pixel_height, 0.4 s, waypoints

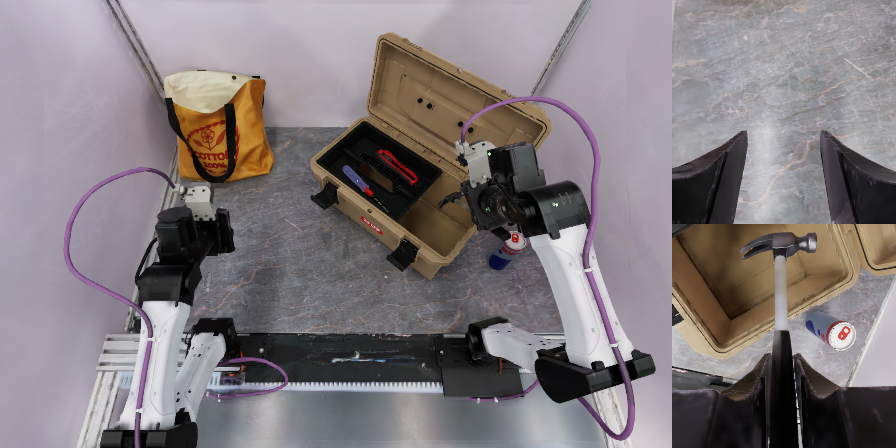R 277 664 388, -6 81 59, 92 -18 34, 18. L -295 742 399, 0 55 84, 100 0 0, 56. Camera 954, -2 87 49, 100 3 0

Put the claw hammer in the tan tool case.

R480209292510498503482 L217230213500500500501
